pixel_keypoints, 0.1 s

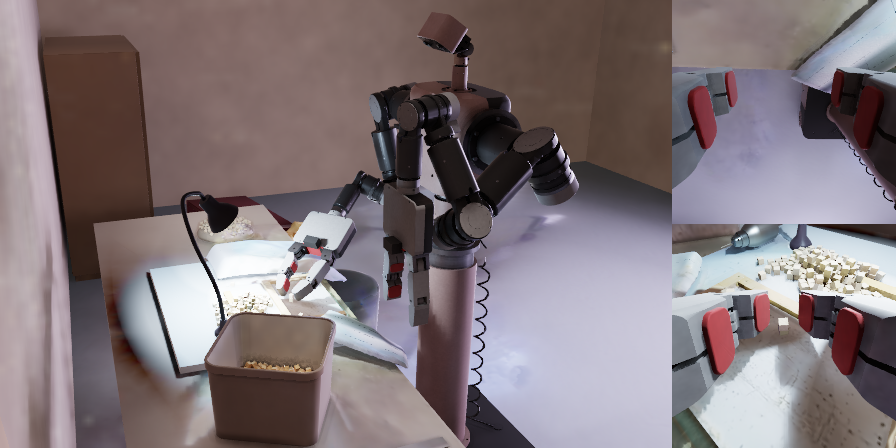R -123 180 1905, -45 74 -50, -84 -16 52, 34. L 146 178 1551, 1 93 37, -34 -35 87, 105. Camera 851, 0 -94 -34

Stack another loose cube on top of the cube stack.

R475549500461604501446598499 L570548501555604503582646500
